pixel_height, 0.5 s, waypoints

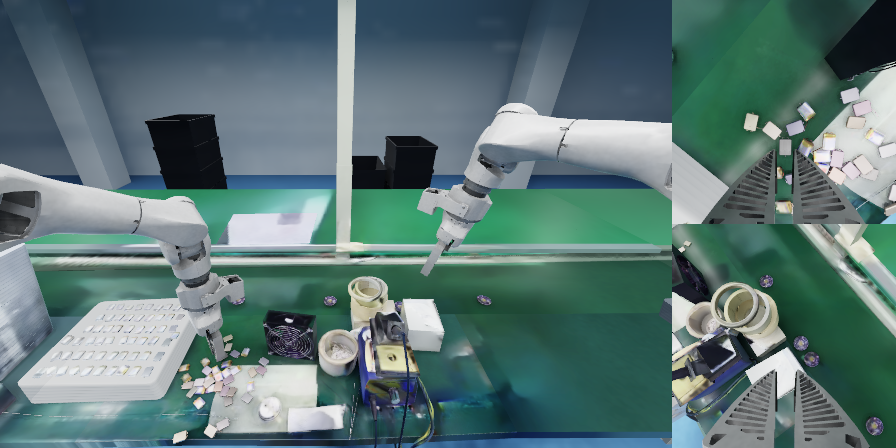R 247 434 593, -22 96 15, 57 0 82, 23. L -310 625 480, -1 100 -1, 68 0 -73, 20. Base. Camera 652, 0 46 89, 100 0 0

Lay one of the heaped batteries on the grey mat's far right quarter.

R428268218500500500499 L218356014500500500499 B500500500
